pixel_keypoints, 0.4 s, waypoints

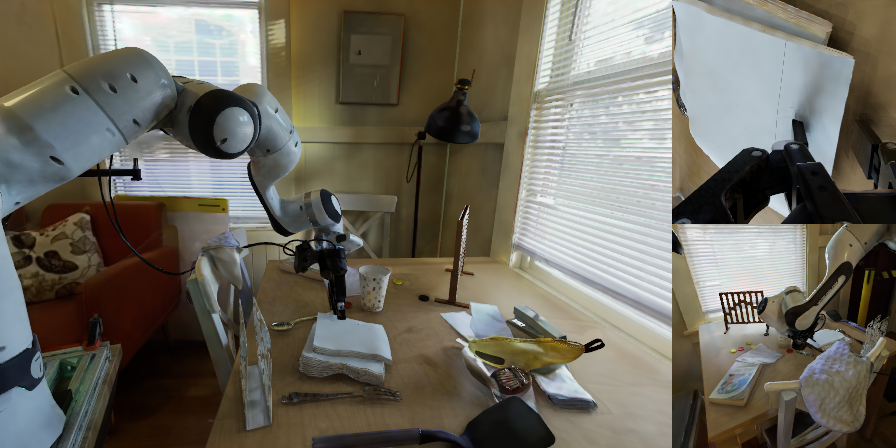R 9 229 817, 13 86 -50, -15 52 84, 34. Camera 438, 2 -97 -23

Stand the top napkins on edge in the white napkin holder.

R498570500505634504503642496
